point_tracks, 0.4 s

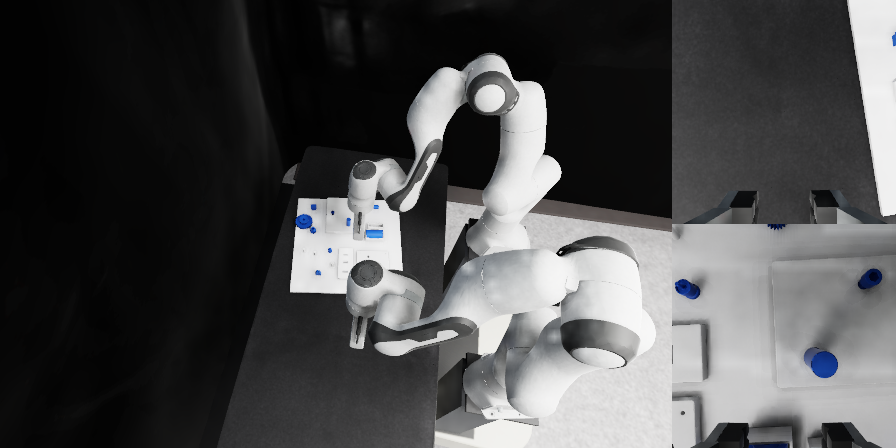R 79 -6 1439, -2 54 84, 8 -84 54, 38. L 69 256 1132, 0 52 85, 18 -84 52, 27. Camera 1298, 0 -53 -85
0: (360.8, 202.3, 1.338)
1: (358.1, 229.2, 1.423)
2: (358.8, 215.5, 1.454)
10: (363.3, 300.6, 1.030)
11: (362.2, 308.5, 1.144)
12: (359.7, 324.7, 1.120)

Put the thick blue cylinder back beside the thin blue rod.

0: (379.0, 209.2, 1.337)
1: (375.9, 235.2, 1.424)
2: (375.6, 221.1, 1.454)
10: (363.2, 300.7, 1.030)
11: (362.2, 308.5, 1.145)
12: (359.6, 324.7, 1.120)
